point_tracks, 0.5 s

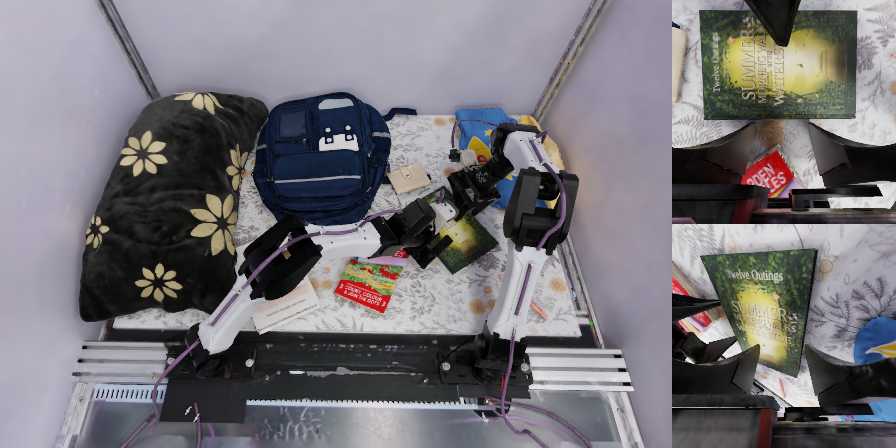R 341 -32 1062, -41 49 77, 79 -23 57, 74. L 226 48 1043, 64 -1 77, 53 72 -44, 84. Camera 946, -2 -51 -86
0: (498.2, 186.2, 0.970)
1: (454.4, 215.8, 1.036)
2: (476.0, 208.4, 1.089)
10: (399.2, 244.9, 0.951)
11: (436.2, 257.9, 1.021)
12: (410.9, 227.9, 1.066)

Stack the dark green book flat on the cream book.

0: (507.4, 182.1, 0.985)
1: (463.8, 211.9, 1.049)
2: (484.5, 204.9, 1.103)
10: (400.7, 244.5, 0.952)
11: (439.5, 255.3, 1.019)
12: (413.6, 225.4, 1.064)
